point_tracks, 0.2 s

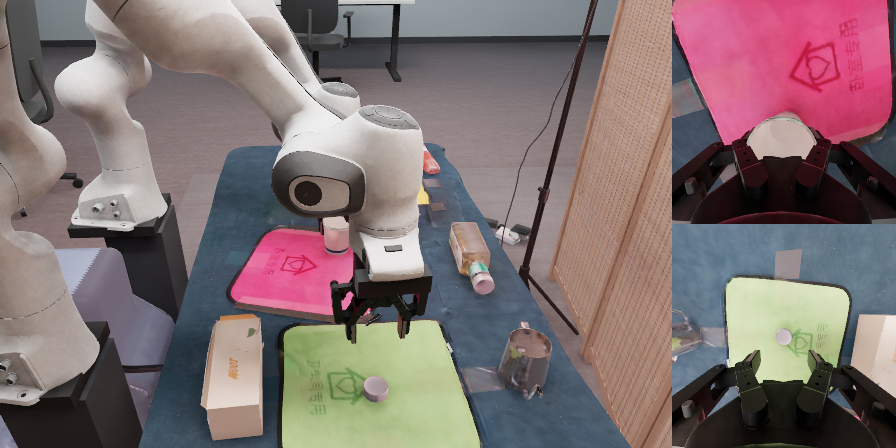R 61 158 740, 0 85 52, -99 7 -11, 64. L 6 21 1130, 0 85 52, -88 -25 41, 67. Camera 659, 0 -85 -52
0: (380.8, 265.1, 0.677)
1: (405.1, 328.2, 0.745)
2: (349.3, 333.8, 0.735)
10: (338.8, 186.0, 1.068)
11: (321.9, 228.5, 1.148)
12: (355.6, 238.6, 1.113)

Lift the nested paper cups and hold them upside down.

0: (381.0, 265.1, 0.677)
1: (405.1, 328.3, 0.745)
2: (349.2, 333.8, 0.735)
10: (339.3, 184.5, 1.067)
11: (322.3, 227.1, 1.147)
12: (356.1, 237.2, 1.112)
